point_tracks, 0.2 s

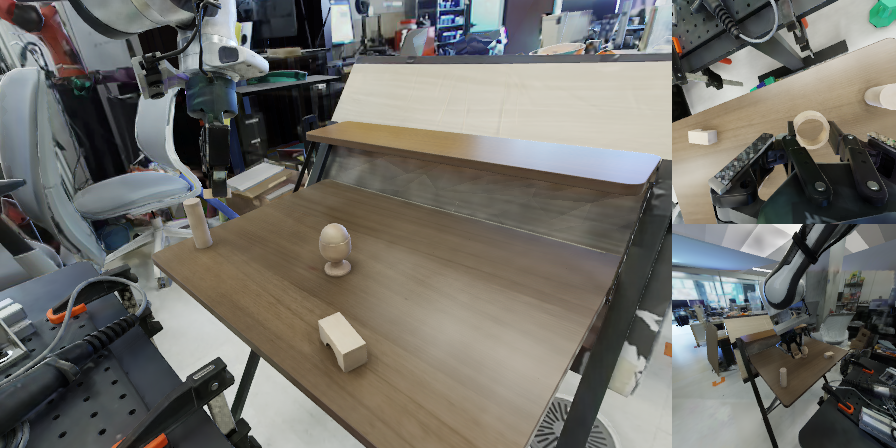R -185 -53 579, 4 100 8, -40 -6 91, 41. Camera 326, -9 -89 -45
0: (212.7, 111.9, 0.570)
1: (220.0, 189.5, 0.552)
2: (215.6, 190.5, 0.607)

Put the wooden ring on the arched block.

0: (215.7, 112.0, 0.528)
1: (225.4, 196.3, 0.537)
2: (223.2, 195.6, 0.556)
